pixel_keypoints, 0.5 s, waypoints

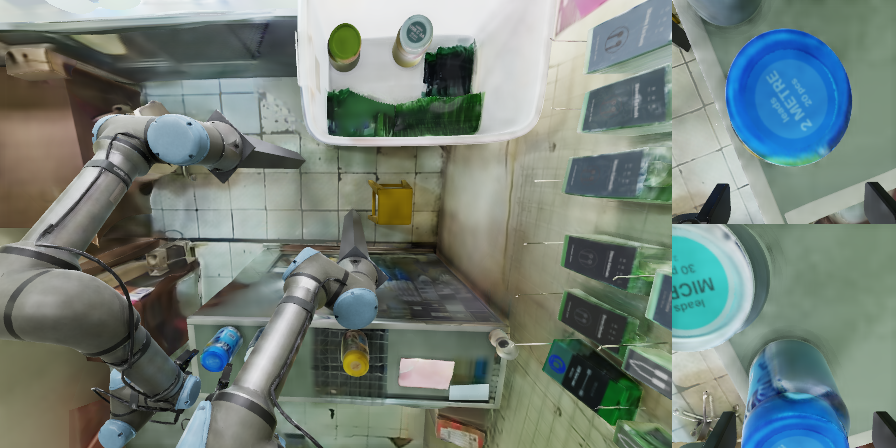R -403 551 978, -15 -22 96, -35 92 15, 88. L -524 503 979, 12 -8 99, -35 93 12, 87. Camera 1257, -6 20 -98

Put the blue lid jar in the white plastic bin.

R386755531398699529391731527 L340727532360713528367679529
